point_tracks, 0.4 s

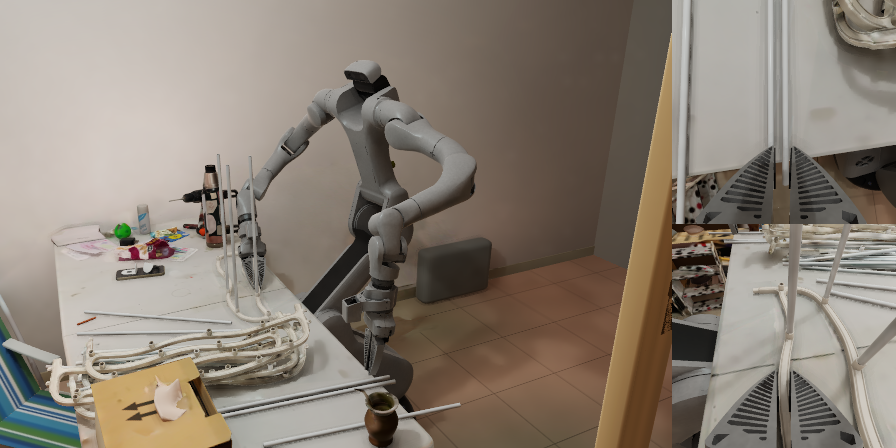R -281 215 2101, 18 90 -40, -96 9 -25, 15. L 92 379 1562, -10 94 32, -31 -33 89, 19. Base. Camera 941, 0 -94 -34
0: (252.7, 253.6, 2.148)
1: (261.9, 284.1, 2.105)
2: (252.1, 285.2, 2.097)
10: (376.1, 327.1, 1.524)
11: (368.1, 363.4, 1.579)
12: (373.4, 371.5, 1.544)
base: (0.000, 0.000, 0.000)

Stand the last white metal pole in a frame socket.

0: (252.7, 253.6, 2.149)
1: (260.9, 284.2, 2.105)
2: (252.9, 285.1, 2.098)
10: (373.9, 333.3, 1.506)
11: (370.4, 369.4, 1.565)
12: (375.7, 377.6, 1.530)
